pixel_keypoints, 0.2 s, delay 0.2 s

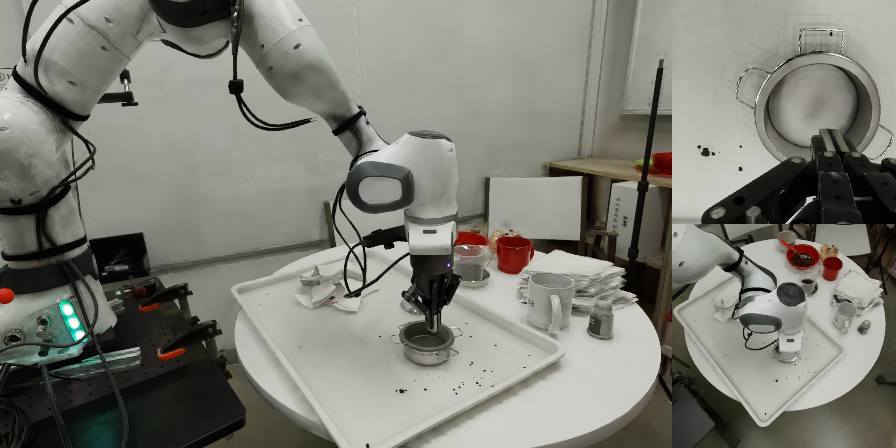R 178 182 762, 9 95 31, 85 -23 48, 2. Camera 485, -7 -95 -29

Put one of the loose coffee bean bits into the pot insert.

R588567516585657517593654512
